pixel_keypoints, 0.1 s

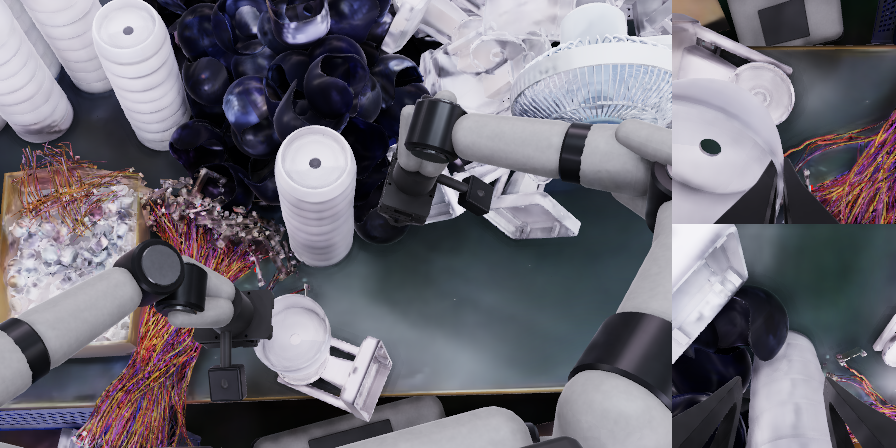R 94 -28 1035, -11 39 91, -26 88 -41, 51. L -114 156 990, 21 43 88, -98 8 19, 4. Camera 1147, 0 -36 -93

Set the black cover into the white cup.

R574417506565438506554506506 L388625500412667500425665501
